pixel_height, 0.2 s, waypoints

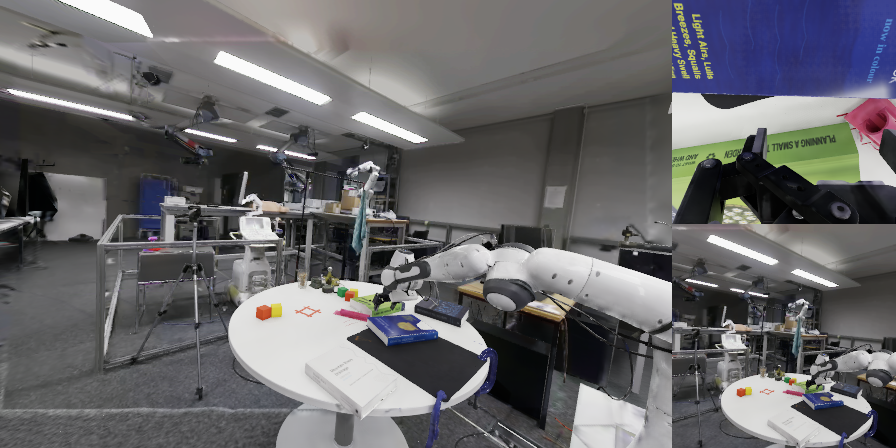R 274 490 1200, -12 93 33, -93 1 -36, 87. Camera 548, 1 7 100, 100 -8 0

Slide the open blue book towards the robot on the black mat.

R384310057500500500501
